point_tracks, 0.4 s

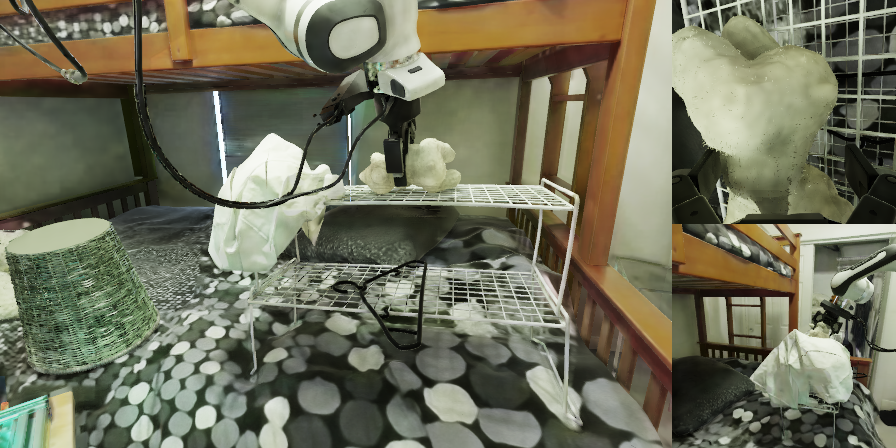R 129 -97 713, 21 75 63, -30 67 -68, 88. Camera 538, -4 -96 -29
0: (398.3, 111.4, 0.637)
1: (410.4, 155.8, 0.750)
2: (400.2, 189.3, 0.676)

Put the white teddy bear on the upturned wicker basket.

0: (398.2, 110.6, 0.637)
1: (407.6, 163.2, 0.732)
2: (402.3, 180.0, 0.693)
